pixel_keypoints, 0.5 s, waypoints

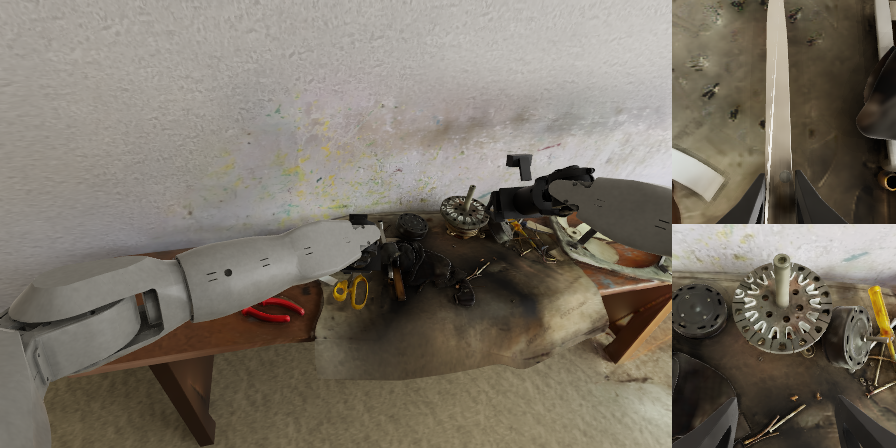R 387 -37 776, -8 10 99, 99 -8 9, 59. L 51 103 829, 3 35 94, 100 2 -3, 18. Base. Camera 693, 0 -74 -67

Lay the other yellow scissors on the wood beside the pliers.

R698463500647479500681475500 L473530454482549462474550461 B500500500
